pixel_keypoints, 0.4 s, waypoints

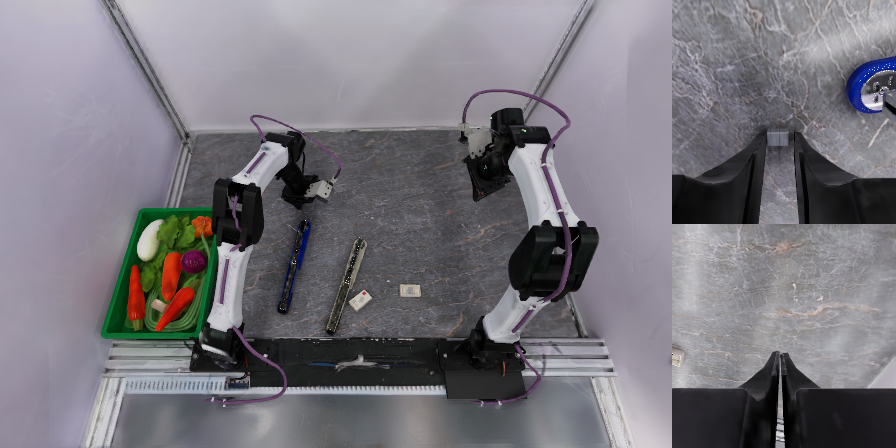R 354 -76 931, -9 19 98, 94 -32 15, 0. L -103 -63 1126, 37 57 73, -37 81 -45, 19. Camera 963, -3 -49 -87

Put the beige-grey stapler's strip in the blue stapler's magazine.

R664433500636457500643453500 L448429501465475503469463499
